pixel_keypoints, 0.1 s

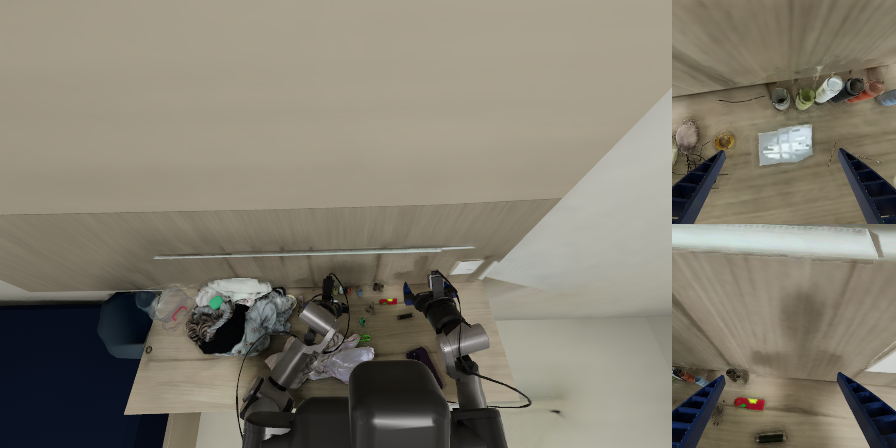R 288 199 1156, -12 -40 91, 99 -14 7, 102. L -32 307 1330, 6 3 100, 99 8 -6, 102. Camera 1360, -2 -49 -87

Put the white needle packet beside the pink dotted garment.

L489629500506621501478617500
